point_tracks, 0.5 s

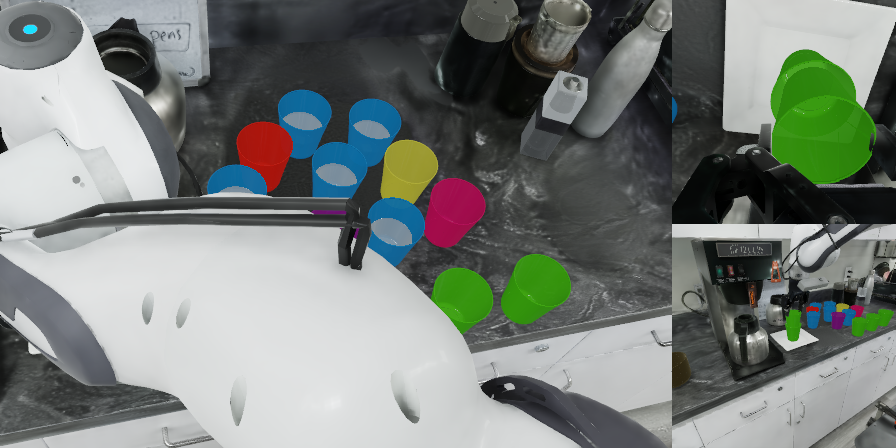R -282 4 791, -21 40 89, -92 23 -32, 74. Camera 854, 15 -53 -83
0: (72.8, 179.1, 0.684)
1: (128.2, 218.5, 0.806)
2: (42.5, 237.5, 0.776)

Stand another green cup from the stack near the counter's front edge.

0: (110.5, 160.9, 0.639)
1: (143.9, 208.1, 0.755)
2: (92.4, 219.8, 0.737)
